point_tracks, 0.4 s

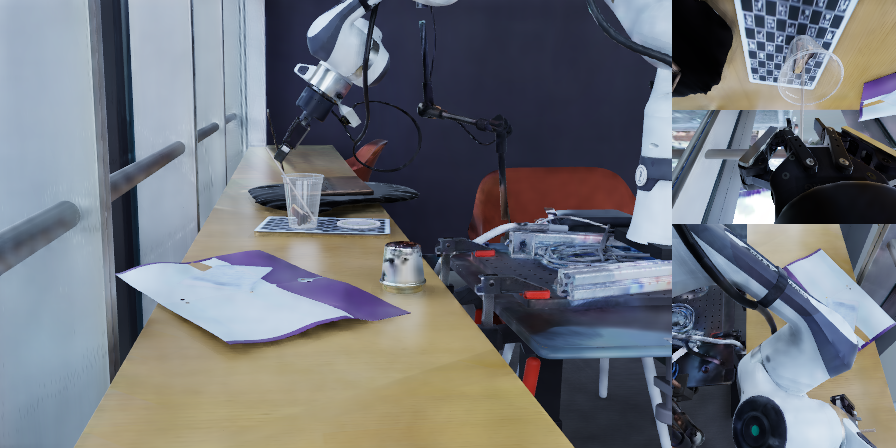R -125 -152 1602, -57 82 11, 7 18 -98, 45. Camera 323, 0 -98 -19
0: (310.6, 111.3, 1.589)
1: (280.2, 154.8, 1.634)
2: (280.1, 157.3, 1.570)

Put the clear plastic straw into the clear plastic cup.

0: (312.1, 110.3, 1.587)
1: (281.7, 153.9, 1.632)
2: (281.6, 156.3, 1.568)
